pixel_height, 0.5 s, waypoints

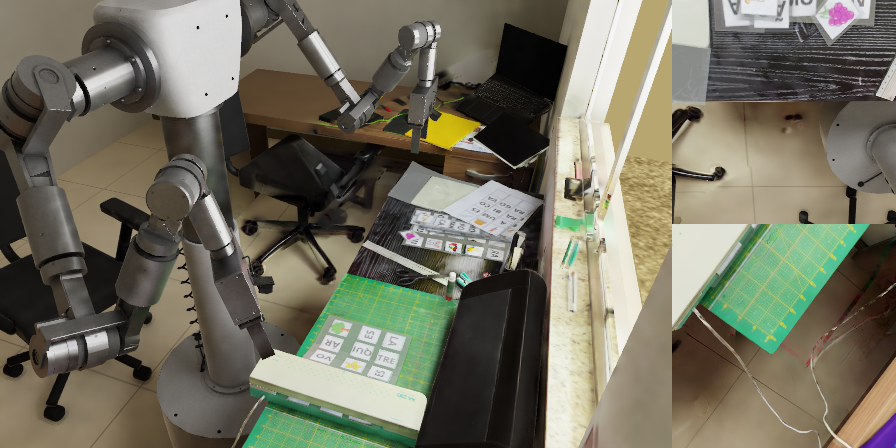R -131 666 636, 28 96 -9, 28 -17 -95, 94. L 247 662 1402, 0 100 1, -35 0 -94, 94. Base. Camera 957, 0 56 83, 100 0 0

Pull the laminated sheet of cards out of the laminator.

R261333291500500500500 L419141295 B520484500
